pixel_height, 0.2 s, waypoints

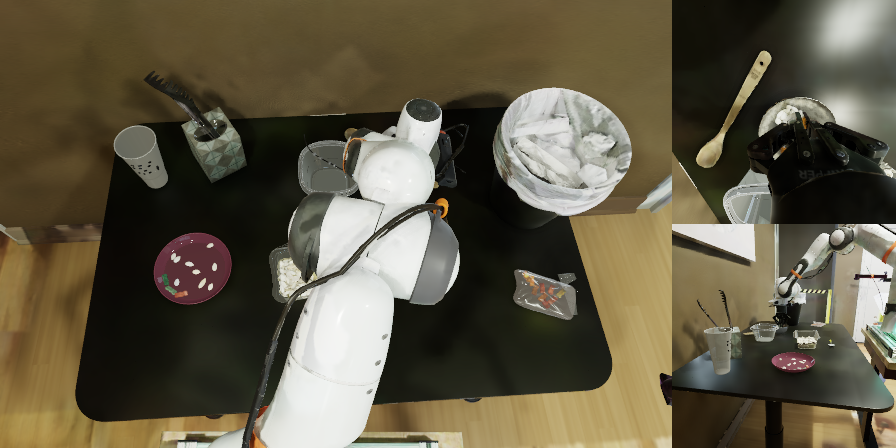R 172 1098 626, 0 100 -1, 1 -1 -100, 8. Camera 1137, 0 89 45, 100 0 0

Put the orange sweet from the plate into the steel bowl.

R401198035500499500492
